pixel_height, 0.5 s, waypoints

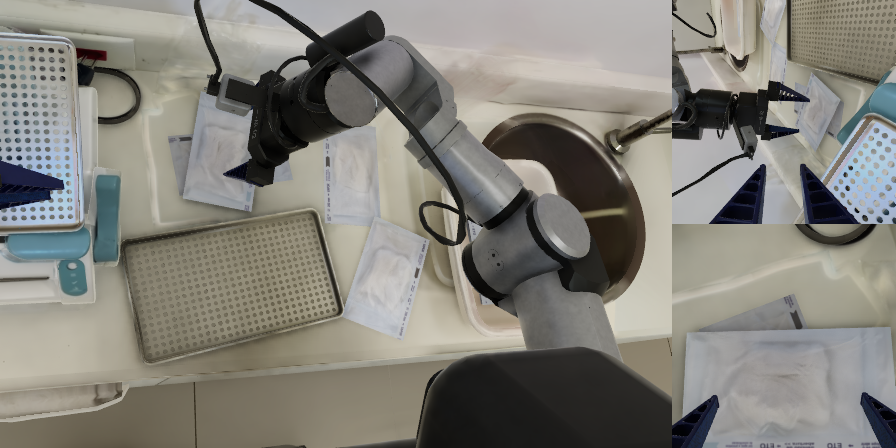R 124 804 377, -49 87 4, 8 0 100, 102. L -86 609 203, 83 51 23, -49 86 -14, 27. Camera 852, 32 90 30, 94 -34 0

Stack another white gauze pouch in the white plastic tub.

R229147025500500500459 L048192242500500500501
